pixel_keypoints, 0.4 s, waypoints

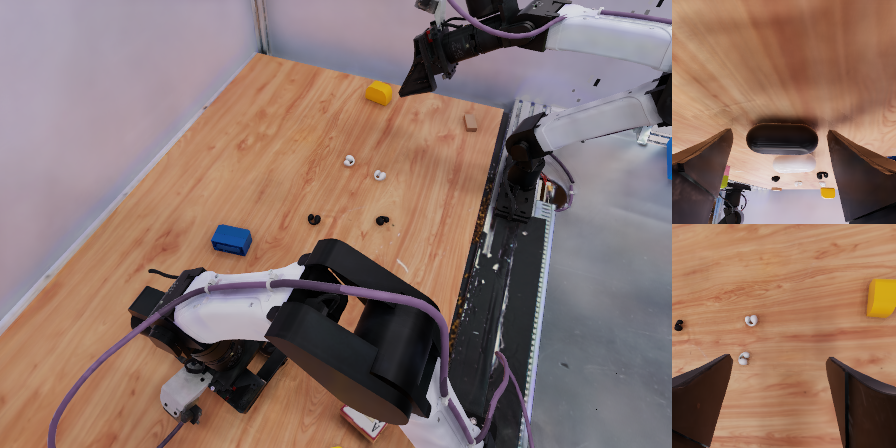R 152 -291 887, -82 10 56, 41 -58 71, 92. L -127 198 708, 10 50 86, -81 -46 36, 89. Camera 700, 0 -61 -79

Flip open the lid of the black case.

R633259500 L401645508398650508449709505
